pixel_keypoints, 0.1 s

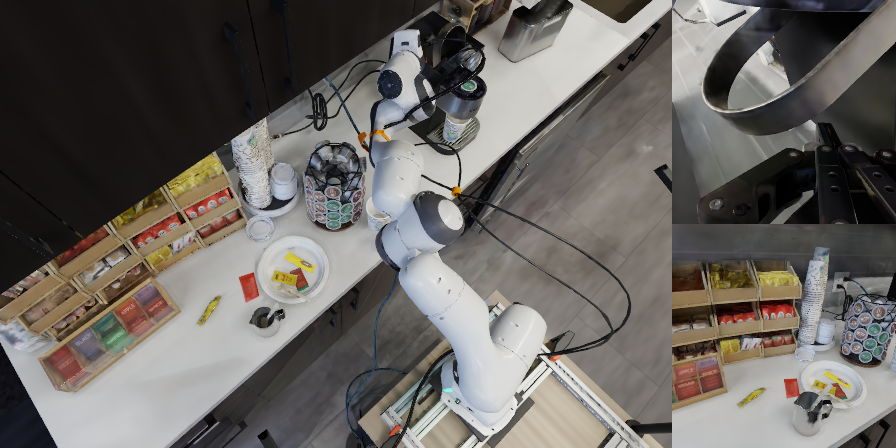R 271 -543 1331, 41 -58 70, -54 47 70, 1. Camera 1344, 0 -44 -90

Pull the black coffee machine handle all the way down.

R589248487600229494597233489
